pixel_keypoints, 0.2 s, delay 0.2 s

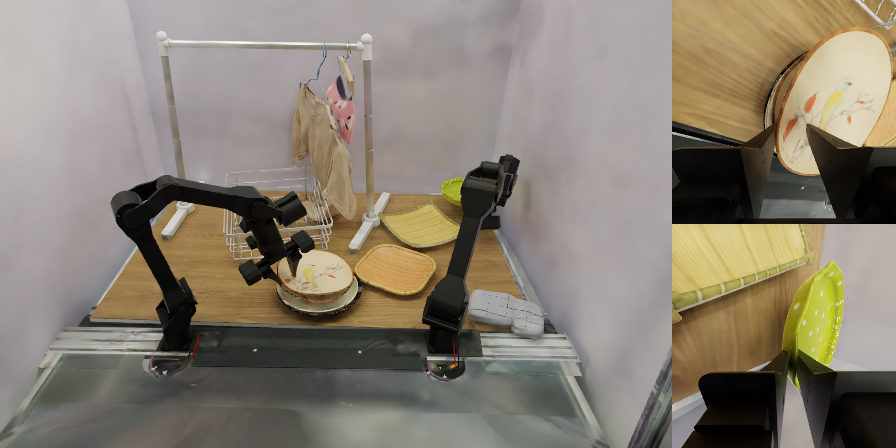R 458 -62 1535, -5 17 98, -4 -98 17, 5. L -125 134 1205, 24 74 62, 84 -49 26, 35. Camera 822, 0 -85 -52

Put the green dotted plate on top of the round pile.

R657451489644467491643459490 L419499477451536483430558486
